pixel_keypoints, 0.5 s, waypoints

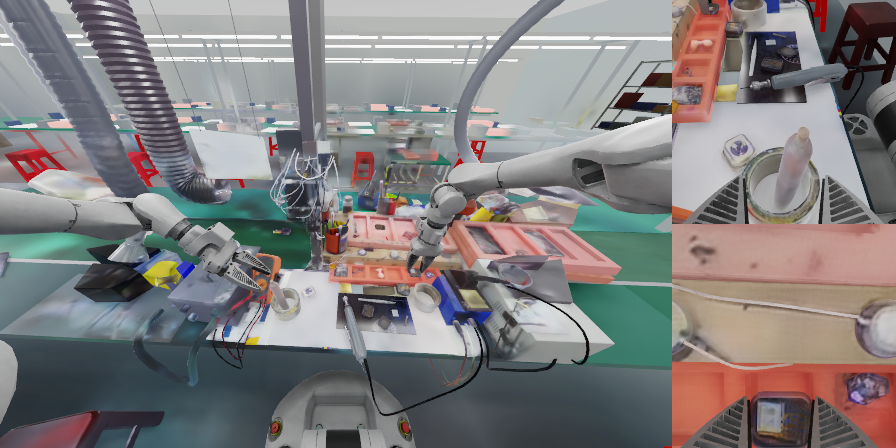R 318 181 756, 0 76 65, 100 4 -4, 43. L -233 174 590, 72 62 33, -12 57 -81, 54. Base. Camera 655, 1 -80 -61

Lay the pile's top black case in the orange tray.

R586541508569569508587571507 L392551501421600494432567508 B500500500
